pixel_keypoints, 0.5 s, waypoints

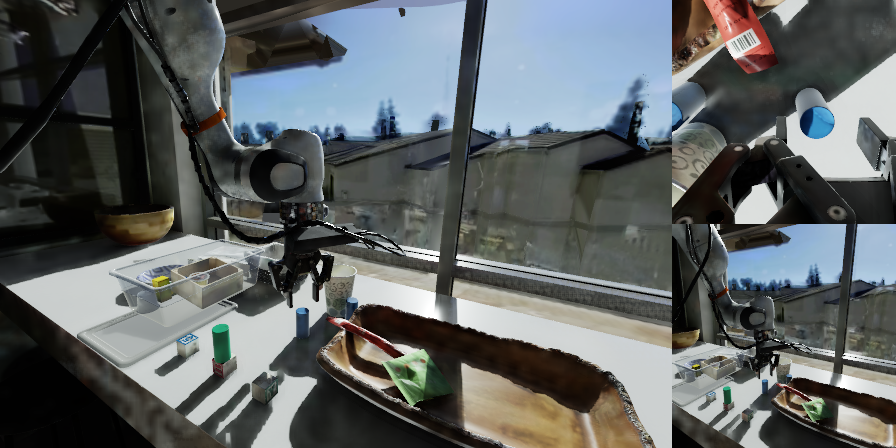R -72 164 634, -1 98 22, -88 9 -47, 56. Camera 389, 2 -98 -22

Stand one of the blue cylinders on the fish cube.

R466562518482632518450644518
